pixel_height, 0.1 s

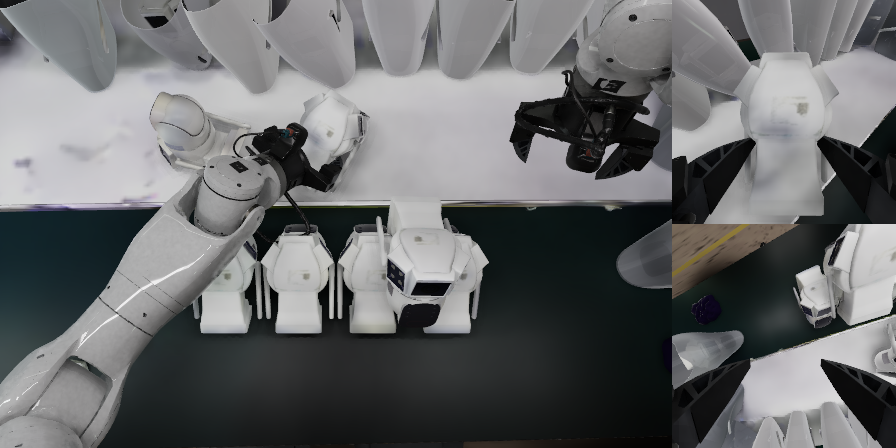R 303 567 293, 11 99 -10, -93 14 34, 90. L -31 766 415, 44 63 64, 82 1 -57, 90. Camera 851, 0 94 34, 100 0 0

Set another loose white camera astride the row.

R564159284500500500499 L319149082500500500496
